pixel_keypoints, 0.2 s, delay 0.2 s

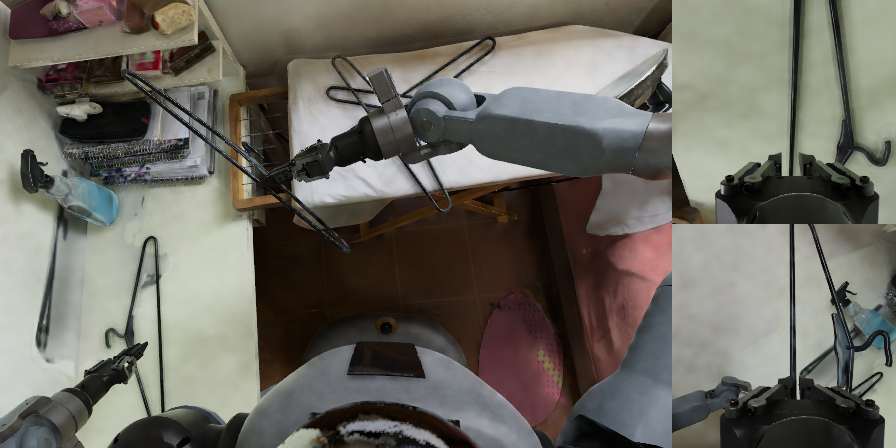R -116 -65 654, -93 34 16, 0 -43 90, 8. L -420 262 890, 20 -30 93, -94 21 27, 19. Camera 869, -11 -23 -97

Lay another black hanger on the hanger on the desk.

R485405482411448473413443463 L265736500298683501315680499
